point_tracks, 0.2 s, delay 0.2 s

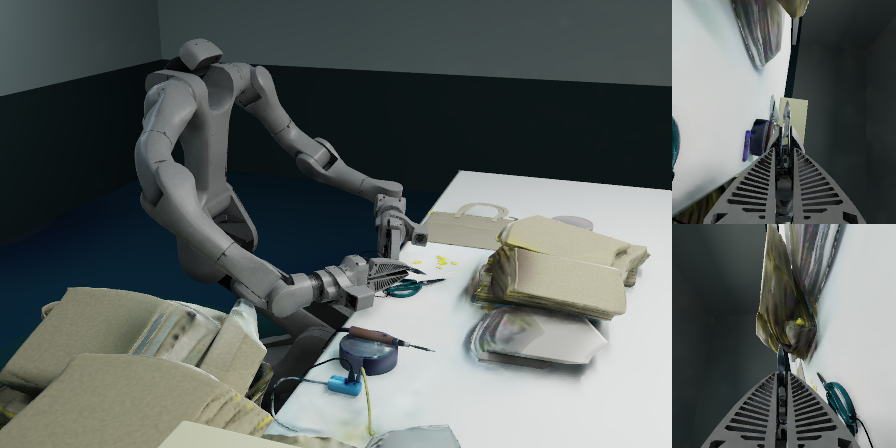R 156 108 1735, 84 -13 53, -12 91 41, 10. L 139 92 1769, -5 41 -91, 12 -90 -41, 21. Camera 808, 0 -94 -34
0: (360.8, 278.5, 1.671)
1: (403.7, 264.3, 1.729)
2: (401.6, 275.6, 1.741)
10: (392.8, 240.8, 1.879)
11: (395.2, 254.7, 1.761)
12: (392.6, 269.9, 1.778)

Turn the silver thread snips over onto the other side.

0: (360.9, 278.2, 1.671)
1: (403.6, 264.9, 1.729)
2: (401.9, 274.5, 1.740)
10: (393.2, 240.8, 1.879)
11: (395.4, 257.6, 1.764)
12: (393.6, 267.7, 1.776)
